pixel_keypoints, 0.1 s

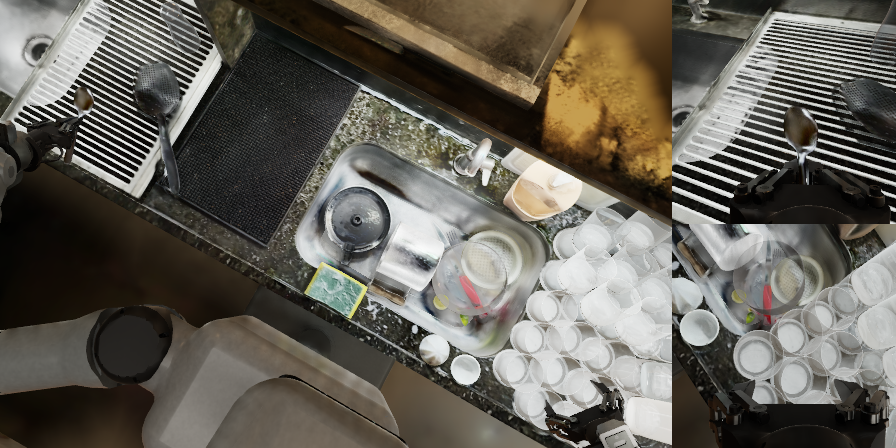R 444 320 882, 10 -15 98, 87 -47 -16, 89. L -593 -241 1068, 13 -53 84, 98 19 -3, 11. Camera 1103, 0 -16 -99

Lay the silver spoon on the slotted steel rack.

R743790527693776519737725532 L210374500249345500240343500
